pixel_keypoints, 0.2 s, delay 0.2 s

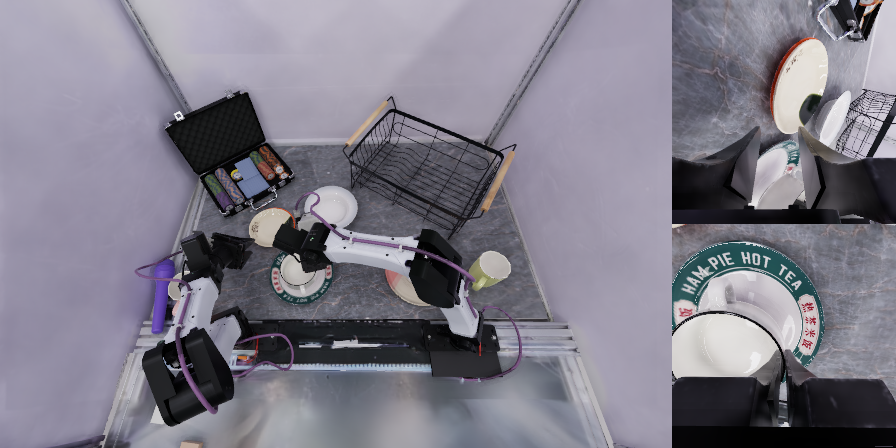R -62 118 830, -8 9 99, 97 -22 10, 5. L -272 69 870, 12 -33 94, 29 -89 -35, 39. Camera 851, -3 -49 -87

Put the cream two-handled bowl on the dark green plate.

R482565529480563526485562524 L396563502418527504415547499
